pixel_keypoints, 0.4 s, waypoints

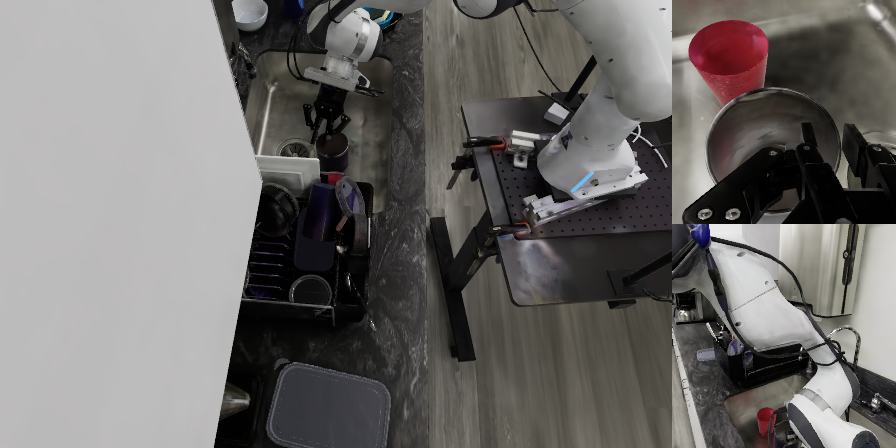R -47 -226 1218, -28 93 22, -93 -32 18, 26. Camera 926, 0 -46 -89

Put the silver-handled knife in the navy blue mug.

R496291462494363463474354464
